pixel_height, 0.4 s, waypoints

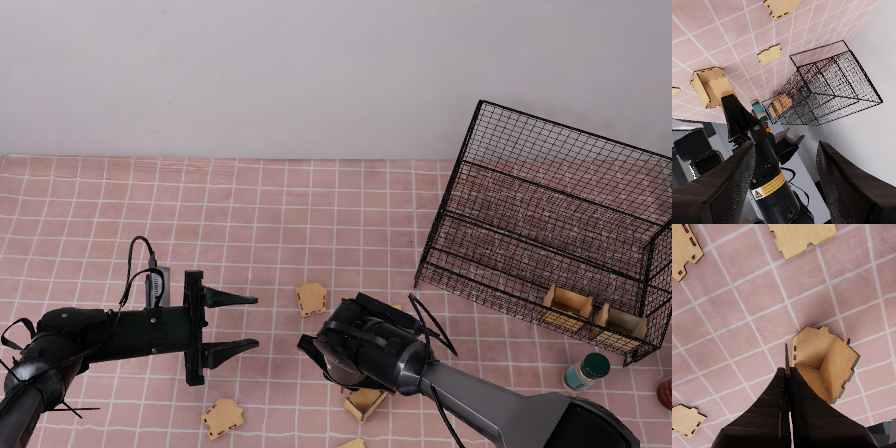R 21 861 212, 0 100 1, 91 1 -42, 2. L -114 760 257, 89 40 23, -1 -49 87, 49. Camera 939, 0 88 47, 100 -1 0

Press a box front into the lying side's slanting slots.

R348378073499501499498 L247322179500500500501
